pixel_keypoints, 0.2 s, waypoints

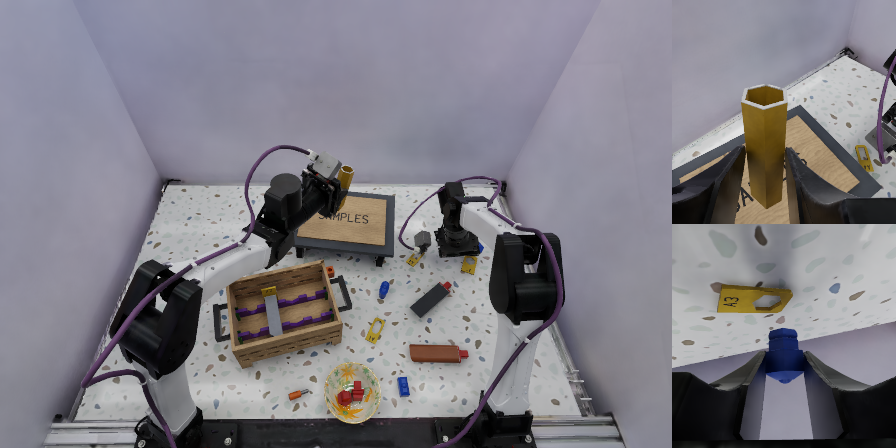R 374 69 992, 32 42 85, -2 -89 45, 30. L 7 -87 846, 62 -57 54, 78 54 -32, 30. Camera 871, 2 -62 -78

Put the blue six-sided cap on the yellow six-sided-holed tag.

R629513524633549520632540509 L469487501506448506500442495
